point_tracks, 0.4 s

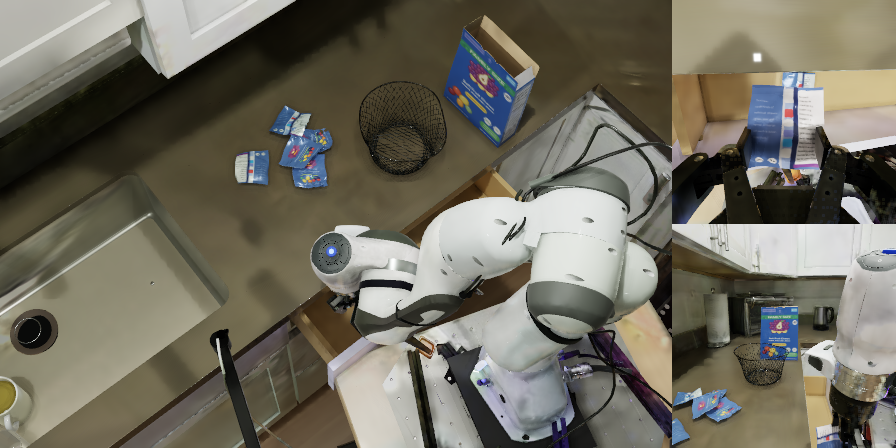R 60 135 1669, 20 26 95, 75 -66 2, 61. Camera 1575, 0 -43 -90
0: (355.3, 279.8, 1.556)
1: (350.7, 305.1, 1.668)
2: (381.1, 277.9, 1.670)

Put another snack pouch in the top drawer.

0: (353.0, 291.3, 1.619)
1: (355.6, 309.0, 1.731)
2: (370.8, 296.0, 1.732)
